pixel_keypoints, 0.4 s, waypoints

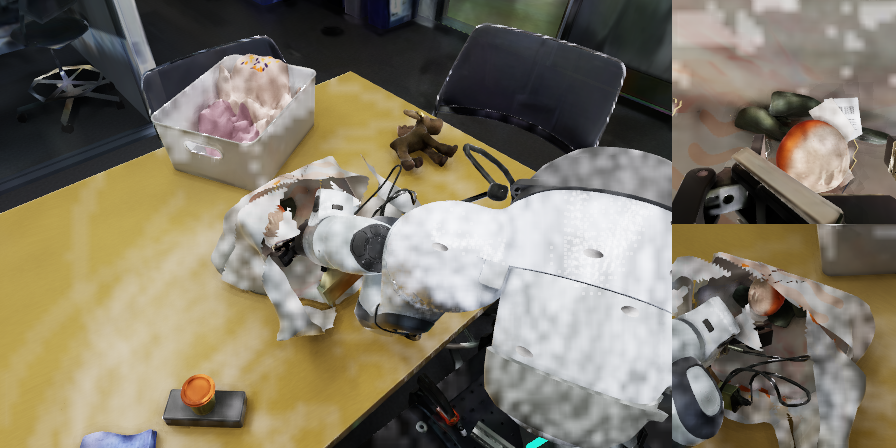R -93 27 920, -44 -2 90, -73 59 -35, 87. Camera 746, 0 -70 -71

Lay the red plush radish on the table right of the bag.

R451493563452473557413518554
